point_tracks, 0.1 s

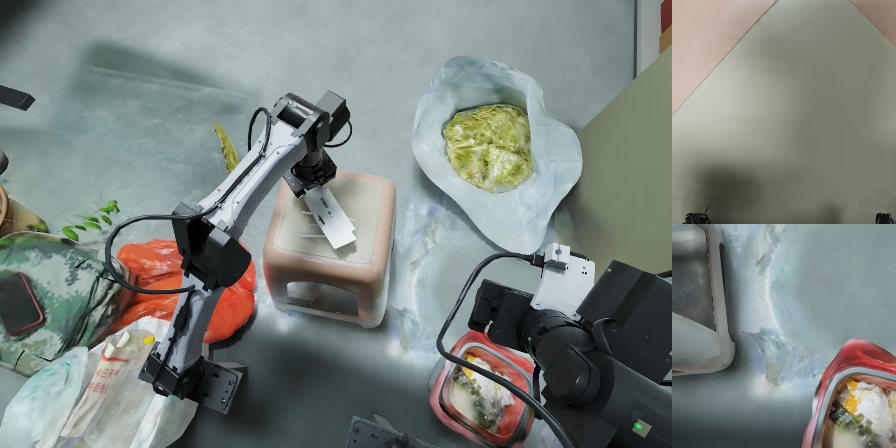R 252 115 479, 15 -10 98, 95 28 -12, 94. L -60 -84 767, -5 32 94, 84 -49 21, 50. Camera 1199, 0 -38 -93
0: (555.5, 342.7, 0.361)
1: (474.0, 293.0, 0.486)
2: (555.7, 318.0, 0.473)
10: (307.8, 160.2, 0.654)
11: (322.6, 179.6, 0.775)
12: (296.2, 194.1, 0.760)

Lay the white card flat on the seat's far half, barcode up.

0: (555.6, 342.7, 0.361)
1: (474.0, 292.9, 0.486)
2: (555.8, 318.0, 0.473)
10: (301.2, 155.8, 0.640)
11: (310.8, 171.0, 0.764)
12: (297.6, 194.6, 0.745)
